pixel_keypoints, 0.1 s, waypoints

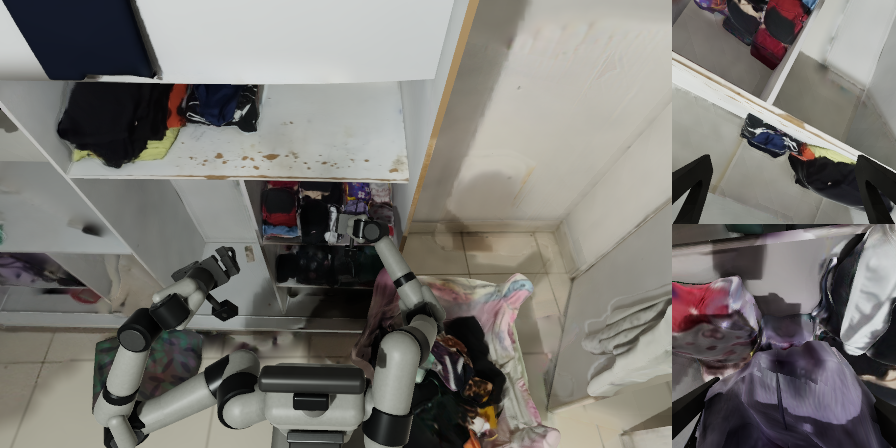R 65 0 1397, 7 -6 100, -99 -13 6, 76. L -277 83 925, 5 -36 93, -87 44 22, 89. Camera 920, 0 -53 -85

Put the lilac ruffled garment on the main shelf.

R518505489526502491511500489
